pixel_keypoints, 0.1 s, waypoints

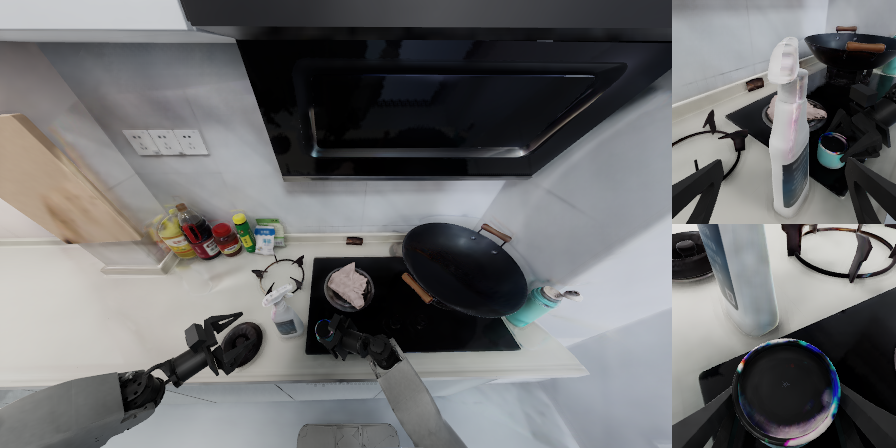R -33 372 651, -78 8 62, 47 -59 66, 62. L -247 281 508, 74 -33 58, 66 51 -55, 87. Base. Camera 756, 0 -74 -67

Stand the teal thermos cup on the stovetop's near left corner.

R519676507482683494496639515 L357704500418682495402630506
